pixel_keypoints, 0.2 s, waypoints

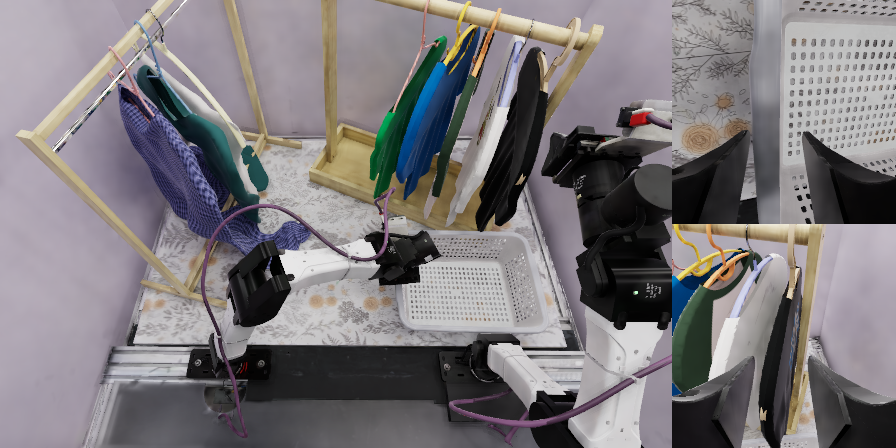R 368 -133 573, 15 -89 44, 99 12 -9, 44. L 162 130 934, 23 5 97, 97 -13 -22, 44. Camera 961, -1 -52 -85

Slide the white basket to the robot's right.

R747472499713369500760375499 L556577465571572472547574469
